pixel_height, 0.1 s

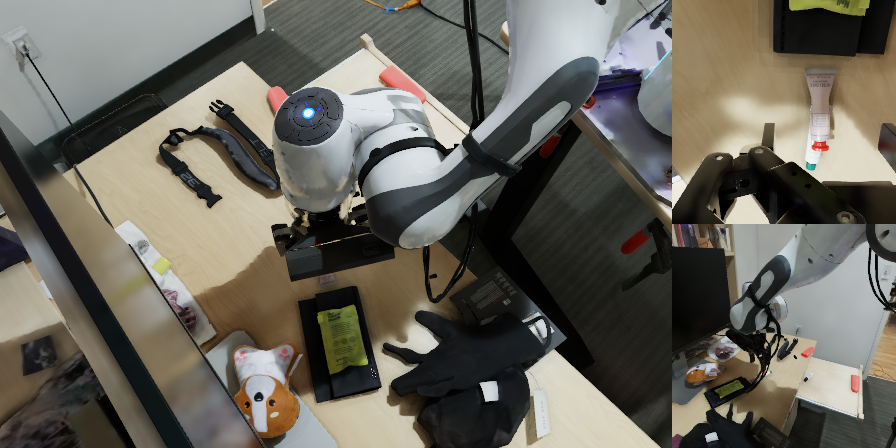R -22 755 333, 2 100 1, -97 2 -24, 75. Camera 832, 0 89 45, 100 0 0

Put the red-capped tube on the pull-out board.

R319243077499498502499
